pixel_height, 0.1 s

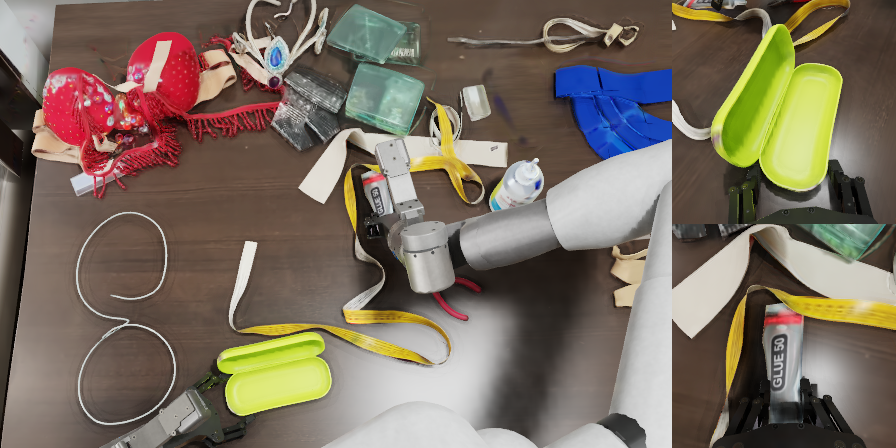R 80 1110 386, -14 85 51, 96 0 27, 27. L -149 1110 99, 71 53 47, 55 0 -84, 65. Camera 1125, 0 95 32, 100 0 0

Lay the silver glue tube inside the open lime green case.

R389219017500500500489 L235399015500500500483
